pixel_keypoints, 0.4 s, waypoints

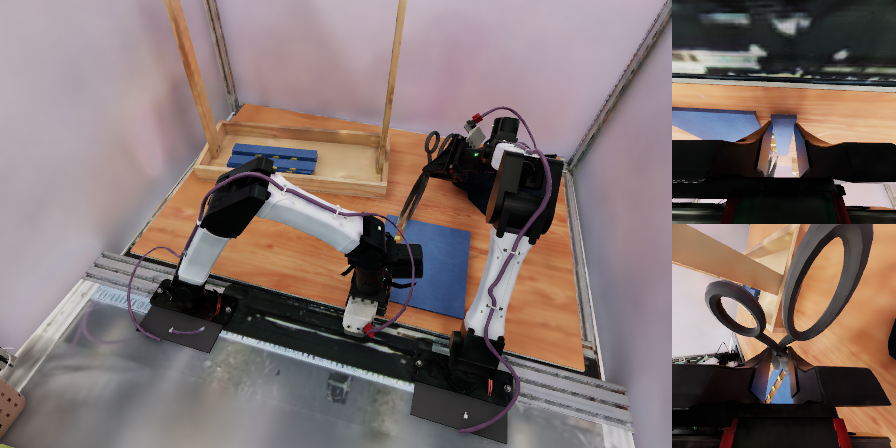R 252 -146 1033, -71 -17 68, 61 34 72, 25. L 88 152 907, 7 59 80, -96 -17 21, 36. Camera 810, 0 -64 -77

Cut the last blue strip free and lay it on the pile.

R635424484590416494593422477 L530532503528585483544589481
